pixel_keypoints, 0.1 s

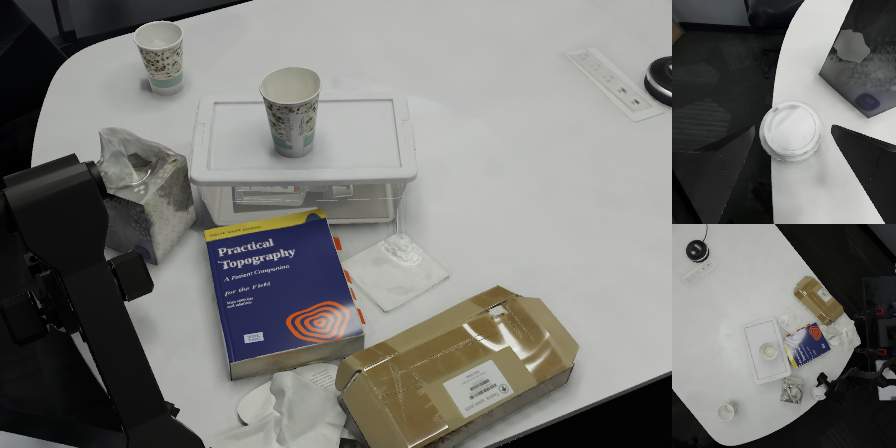R -359 100 1108, -34 5 94, 87 -37 33, 86. Camera 922, 0 -68 -73

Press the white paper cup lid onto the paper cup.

R247610504206629504280584504
